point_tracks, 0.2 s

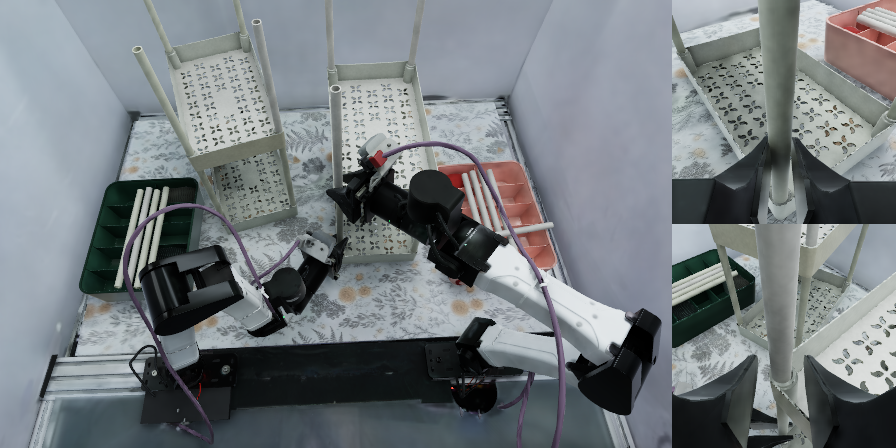R 6 -70 727, -77 -50 39, 63 -68 37, 34. L 11 32 915, 54 -77 35, 84 46 -29, 15. Camera 929, -2 -49 -87
0: (395.6, 218.5, 0.681)
1: (329.7, 194.5, 0.717)
2: (348.8, 174.9, 0.737)
10: (310.9, 282.7, 0.873)
11: (347.7, 242.3, 0.910)
12: (334.5, 234.9, 0.920)

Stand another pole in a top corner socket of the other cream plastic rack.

0: (396.2, 215.5, 0.671)
1: (329.0, 188.3, 0.699)
2: (348.7, 168.2, 0.719)
10: (310.4, 282.0, 0.873)
11: (343.7, 239.8, 0.914)
12: (336.0, 235.7, 0.919)
